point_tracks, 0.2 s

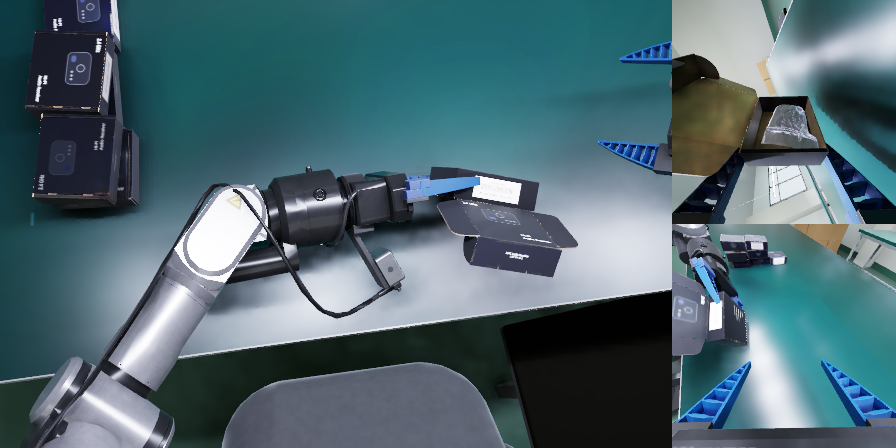R 338 -145 940, -71 -15 69, 28 -96 8, 101. L 147 -55 981, 96 -16 22, -23 -8 97, 91. Camera 1037, 0 -21 -98
0: (726.6, 107.2, 0.858)
1: (607.8, 150.3, 0.936)
2: (633.1, 54.5, 0.945)
10: (361.7, 194.6, 0.955)
11: (438.3, 178.8, 1.034)
12: (472.0, 181.2, 0.927)

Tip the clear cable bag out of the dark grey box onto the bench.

0: (726.8, 107.4, 0.858)
1: (607.9, 150.6, 0.936)
2: (633.4, 54.4, 0.945)
10: (361.7, 193.3, 0.952)
11: (437.6, 166.5, 1.026)
12: (472.0, 193.9, 0.933)
